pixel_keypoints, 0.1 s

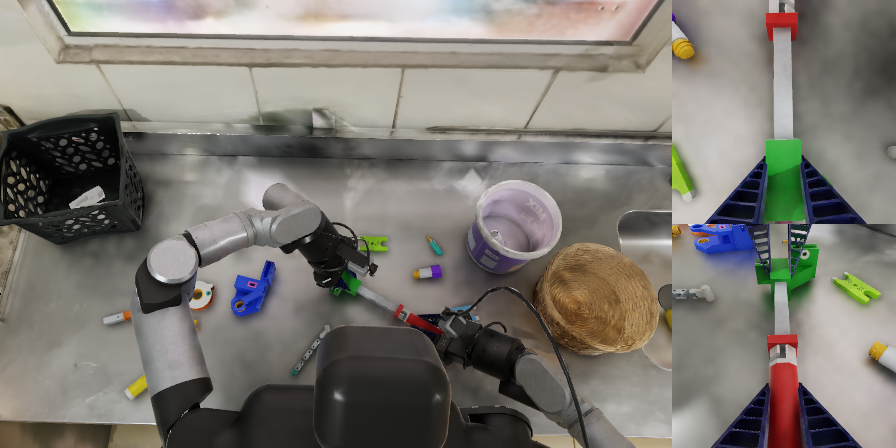R 182 219 1154, -75 -24 62, 53 -77 36, 24. L 35 135 1187, 46 60 66, -51 78 -35, 28. Camera 1181, 1 -40 -92

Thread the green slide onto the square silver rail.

R629676500579651504582641496 L501553495523602499527591491
